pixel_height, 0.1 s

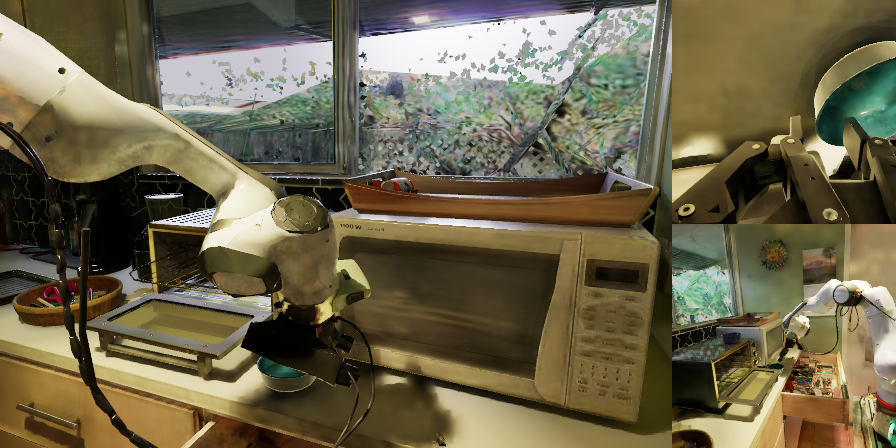R -41 369 685, 0 85 53, -91 -21 35, 35. Camera 438, 0 19 98, 100 1 0

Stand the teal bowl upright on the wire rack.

R315360066500500500499
